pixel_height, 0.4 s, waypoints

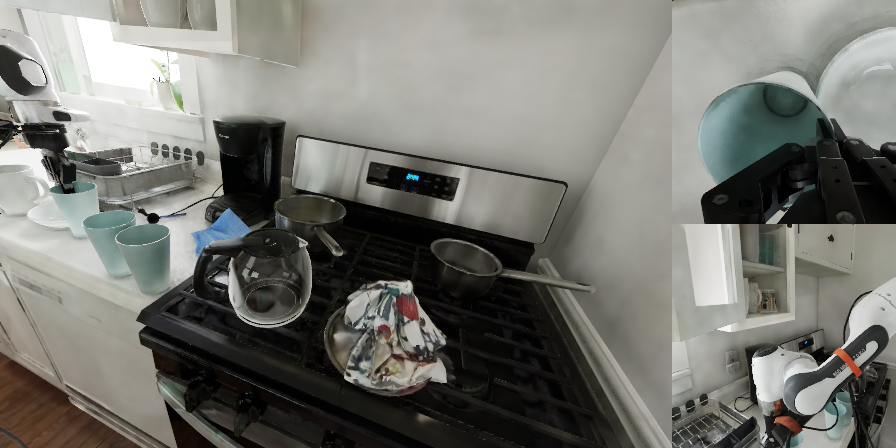R -666 316 676, 10 99 -6, -87 12 48, 3. Camera 423, 5 44 90, 99 -11 0

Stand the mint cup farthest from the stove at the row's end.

R064182139499500500497
